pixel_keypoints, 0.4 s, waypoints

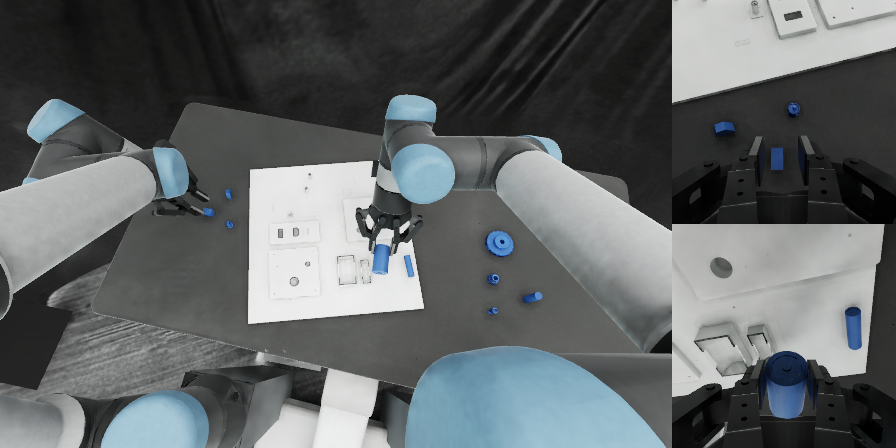R 99 46 707, -7 79 61, 99 13 -5, 31. L -310 -47 754, 49 41 77, -17 91 -37, 27. Camera 758, 0 -37 -93

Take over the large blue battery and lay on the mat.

R558455475538525479547529479 L314428500359485498367453502
